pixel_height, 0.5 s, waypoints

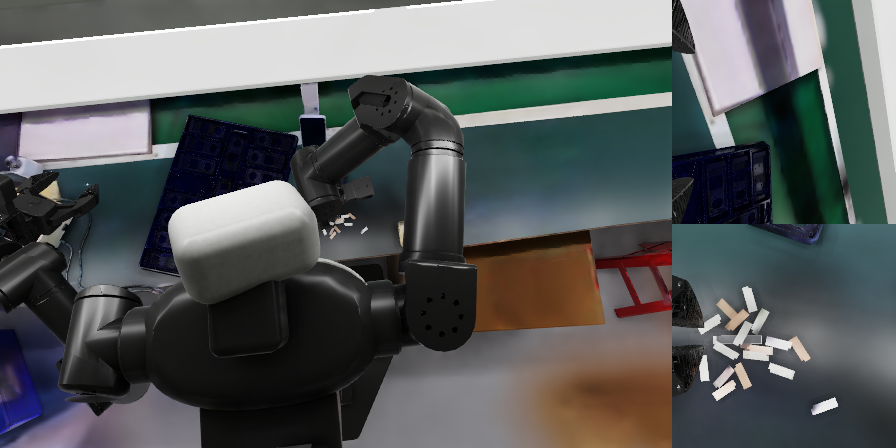R -39 1167 250, 0 100 0, 29 0 -96, 13. L -582 948 300, 23 60 77, 96 -1 -28, 92. Camera 1197, 0 98 20, 100 0 0

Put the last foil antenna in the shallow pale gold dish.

R322220017500500500499
